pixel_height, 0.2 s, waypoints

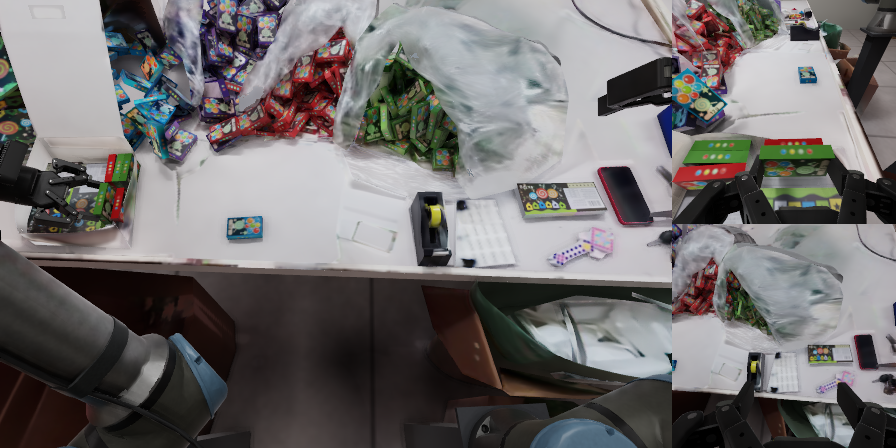R 358 314 320, -1 88 47, 100 -1 4, 88. L -479 690 403, 82 58 6, 8 0 -100, 72. Camera 747, 2 89 46, 100 -2 0

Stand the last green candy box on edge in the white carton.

R639107432500500500501 L107206041500501501501
